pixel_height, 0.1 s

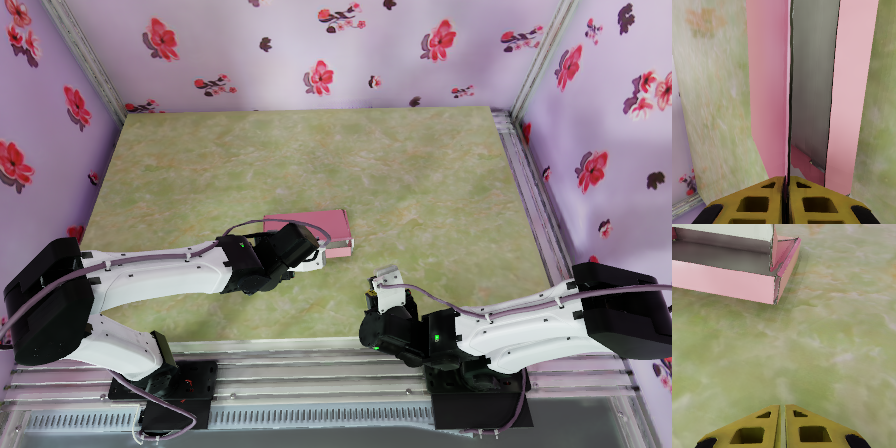R 76 782 340, -30 50 81, 94 -1 35, 0. L -122 741 426, 2 71 70, 6 70 -71, 1. Camera 848, -1 84 54, 100 1 0

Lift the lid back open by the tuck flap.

R375292064499500499500 L284238128496510496499
